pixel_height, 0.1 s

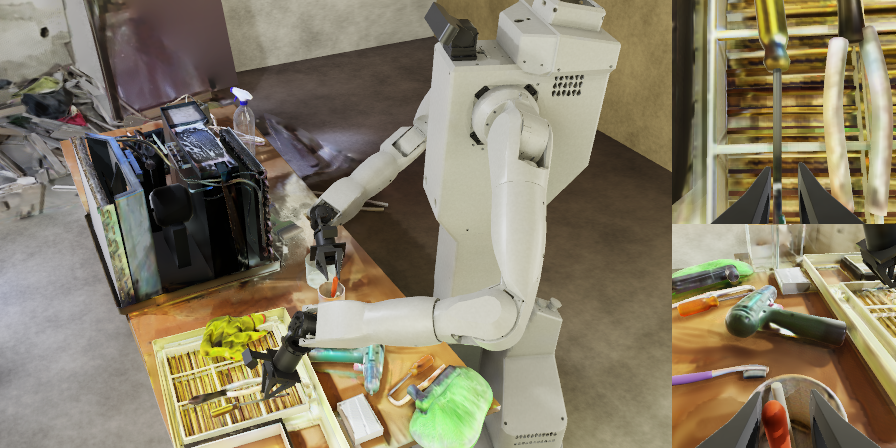R -8 1223 1530, 18 27 -94, -98 -1 -19, 29. L -165 1288 1166, -47 86 -17, -31 1 95, 17. Camera 1340, 0 56 83, 100 0 0

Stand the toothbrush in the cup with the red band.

R333263139501506500501 L273381075501506498501
